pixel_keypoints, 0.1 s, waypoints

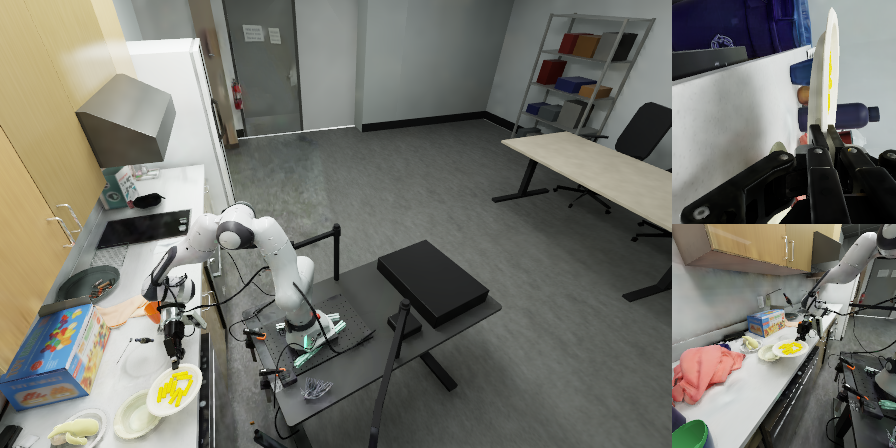R -566 503 1164, 36 69 -63, -7 -66 -75, 5. Camera 1377, 0 -82 -58

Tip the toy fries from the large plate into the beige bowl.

R338670495342716496340715502
